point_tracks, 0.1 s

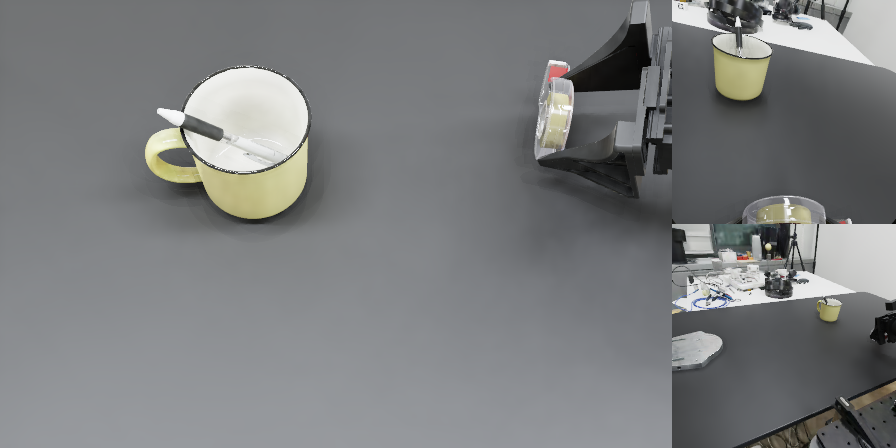R 179 -79 623, -89 -8 44, 20 -96 22, 59. Camera 557, 0 -45 -89
0: (726.0, 130.6, 0.570)
1: (552.5, 172.4, 0.614)
2: (565.8, 80.8, 0.631)

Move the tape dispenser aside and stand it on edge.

0: (732.4, 128.4, 0.567)
1: (558.4, 163.9, 0.612)
2: (569.7, 83.9, 0.626)
